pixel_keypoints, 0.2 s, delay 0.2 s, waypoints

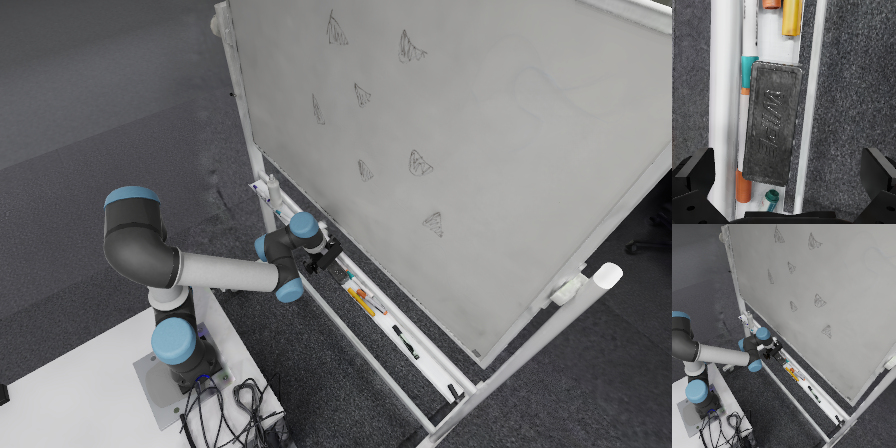R -33 132 1377, 21 46 86, -69 70 -20, 85. Camera 1300, 0 -61 -79

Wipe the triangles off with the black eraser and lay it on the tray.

R483538526503542522481572527
